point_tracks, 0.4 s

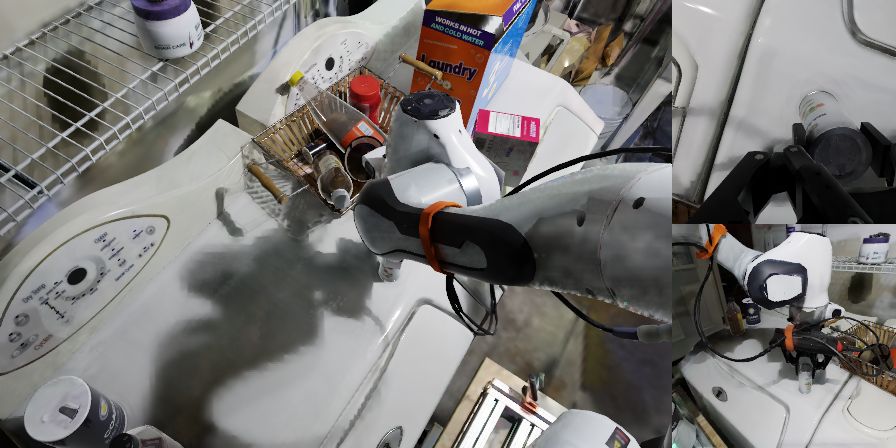R 107 51 837, -2 57 82, -25 79 -56, 41. Camera 790, 1 -57 -82
0: (404.3, 213.3, 0.739)
1: (398.2, 238.8, 0.855)
2: (392.2, 267.0, 0.820)

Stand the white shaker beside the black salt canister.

0: (408.5, 196.7, 0.704)
1: (400.0, 234.7, 0.809)
2: (397.8, 245.0, 0.797)
